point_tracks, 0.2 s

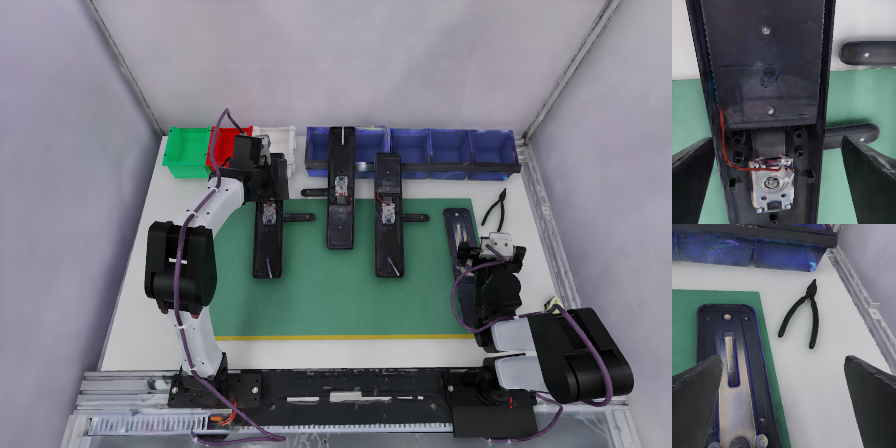R 367 42 960, 21 -84 50, 96 7 -28, 85. L -175 -79 1051, 14 -12 98, 99 -5 -15, 85. Camera 972, 1 -48 -88
0: (487.1, 287.1, 0.899)
1: (465.3, 239.7, 0.975)
2: (511.5, 243.3, 0.945)
10: (254.4, 196.3, 0.933)
11: (289.1, 192.8, 1.043)
12: (250.9, 195.3, 1.059)

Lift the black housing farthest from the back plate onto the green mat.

10: (260.6, 202.2, 0.949)
11: (289.1, 199.8, 1.068)
12: (250.2, 200.8, 1.069)
